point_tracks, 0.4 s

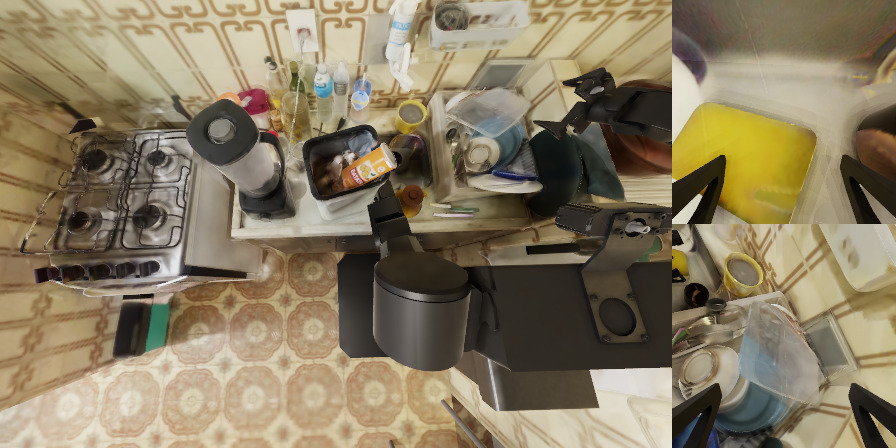R 576 -320 579, -38 -54 76, 42 -83 -37, 98. L 164 -275 1020, -3 -47 88, 100 -7 -1, 88. Camera 822, 0 -24 -97
0: (613.3, 110.0, 0.488)
1: (535.9, 125.7, 0.601)
2: (571.1, 80.0, 0.557)
10: (375.8, 172.0, 0.914)
11: (382.4, 164.5, 1.020)
12: (359.5, 166.2, 1.021)

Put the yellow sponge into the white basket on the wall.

0: (613.1, 110.1, 0.488)
1: (535.6, 125.9, 0.601)
2: (571.1, 79.8, 0.557)
10: (376.0, 172.5, 0.914)
11: (382.9, 165.9, 1.021)
12: (359.8, 167.4, 1.022)
